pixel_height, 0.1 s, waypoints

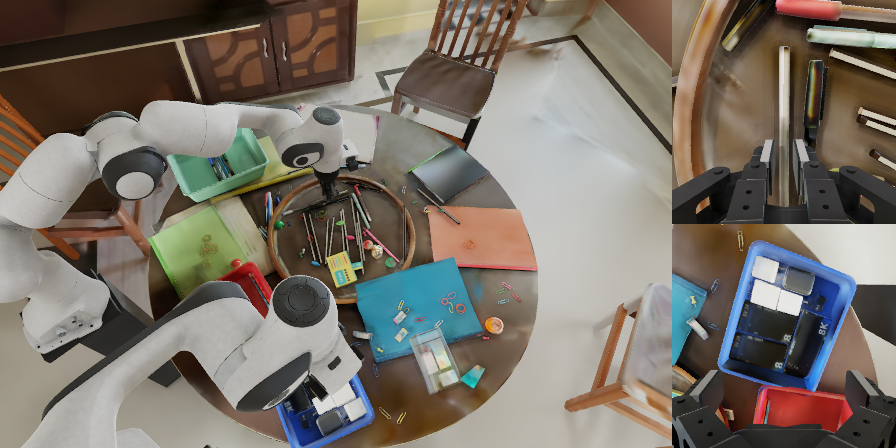R -42 805 180, 0 100 0, -73 0 -69, 85. L -28 1069 754, -2 100 -1, 42 0 -91, 15. Camera 1122, 0 86 51, 100 0 0

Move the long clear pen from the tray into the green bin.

L329195040500499498501
